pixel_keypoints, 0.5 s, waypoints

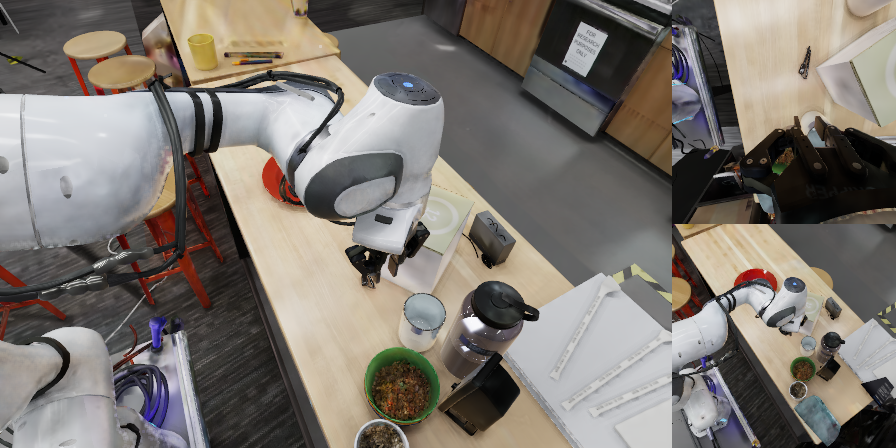R 80 80 651, 2 64 76, 91 -32 25, 30. Camera 697, 0 -66 -75

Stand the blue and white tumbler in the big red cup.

R585566481561636481584621480
